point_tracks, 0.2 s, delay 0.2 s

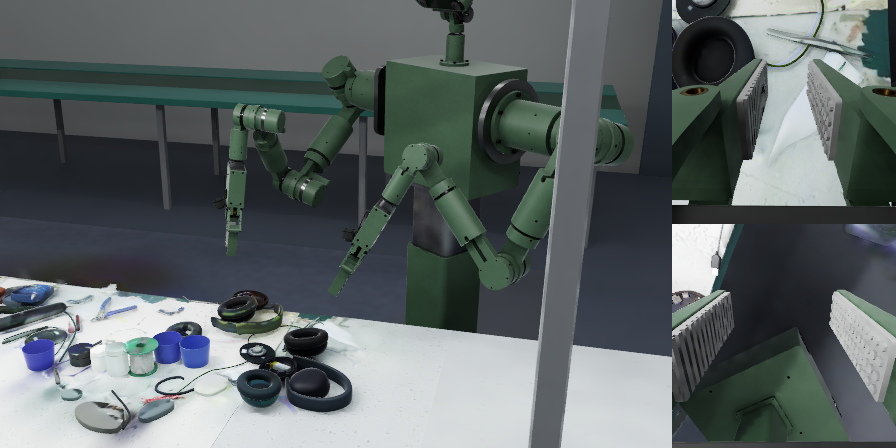R -270 60 1998, -11 95 30, -19 -32 93, 59. L 2 139 1753, -49 82 29, 22 -21 95, 24. Base. Camera 863, 0 -94 -34
0: (234.2, 202.7, 1.961)
1: (231.8, 252.9, 1.961)
2: (229.8, 242.2, 2.035)
10: (363.7, 242.5, 1.718)
11: (339.2, 283.2, 1.774)
12: (334.9, 288.9, 1.732)
base: (0.000, 0.000, 0.000)

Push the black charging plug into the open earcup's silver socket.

0: (227.1, 213.2, 1.924)
1: (225.3, 264.6, 1.924)
2: (227.1, 252.7, 2.001)
10: (338.2, 237.2, 1.787)
11: (316.3, 275.1, 1.849)
12: (307.9, 278.8, 1.810)
